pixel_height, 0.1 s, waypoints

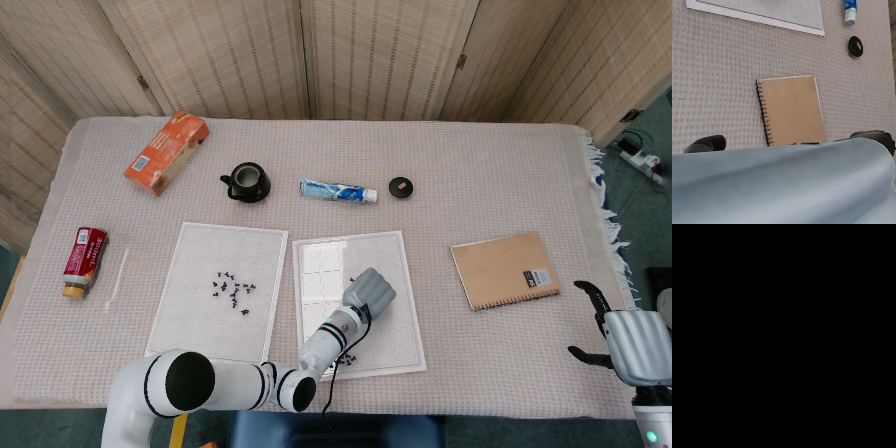R 402 679 132, -43 77 48, 3 -52 86, 103, tips -17 69 145, -20 159 147, -29 79 93, -42 84 75, -56 85 63. L 64 866 198, 14 98 -10, 69 -2 72, 3, tips 4 100 108, 24 110 139, 24 81 82, 39 86 72, 57 83 68. Camera 875, -2 91 42, 100 2 0

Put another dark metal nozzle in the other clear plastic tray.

Rt500500500m500500500 L371306008500500500497t500500500i500500500r500500500l500500500
